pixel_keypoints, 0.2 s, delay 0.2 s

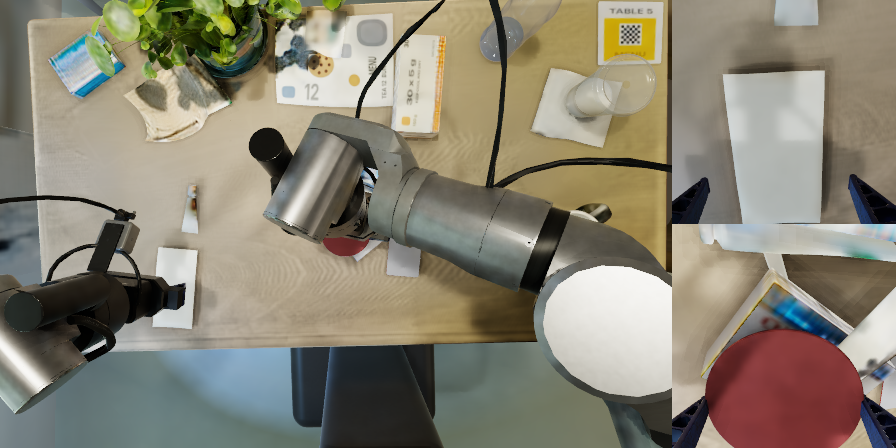R 16 11 651, 12 14 98, 97 20 -15, 89. L -303 100 633, 3 -8 100, 99 11 -2, 83. Camera 699, -2 5 -100

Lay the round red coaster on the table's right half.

R501496425490506435530519443 L280618500354592500293582500
